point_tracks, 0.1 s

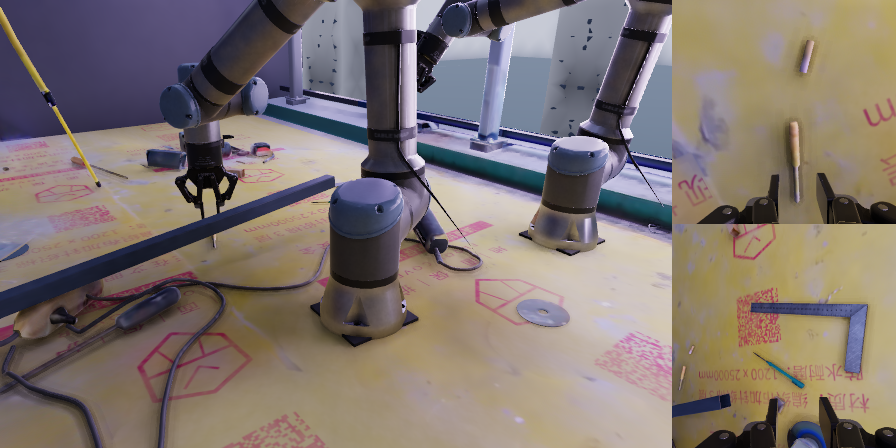R 183 -361 1357, -53 82 23, 72 29 63, 34. L -286 -25 1111, 0 92 38, 98 -9 20, 31. Camera 477, 0 -92 -39
0: (426.2, 56.1, 1.330)
1: (395.3, 90.0, 1.340)
2: (407.6, 99.0, 1.374)
10: (205.2, 161.9, 1.065)
11: (222.1, 212.1, 1.116)
12: (199.1, 213.9, 1.106)

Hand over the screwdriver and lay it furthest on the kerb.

0: (426.2, 56.0, 1.330)
1: (395.2, 90.0, 1.340)
2: (407.6, 99.0, 1.374)
10: (205.4, 163.7, 1.071)
11: (222.1, 213.5, 1.122)
12: (199.1, 215.3, 1.111)
